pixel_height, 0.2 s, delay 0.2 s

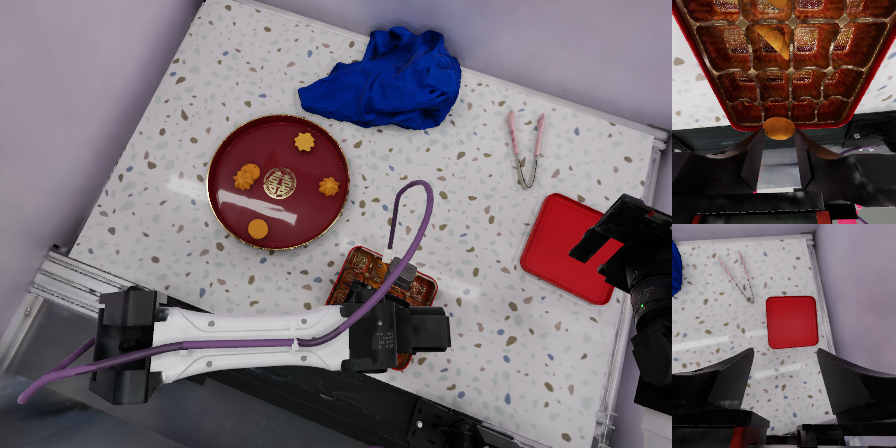R 398 495 75, 48 61 62, 85 -15 -51, 89. L 37 666 -52, 6 100 7, 90 -2 -44, 41. Camera 757, 0 98 21, 100 0 0

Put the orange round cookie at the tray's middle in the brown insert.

R627247262 L355333079503498502459
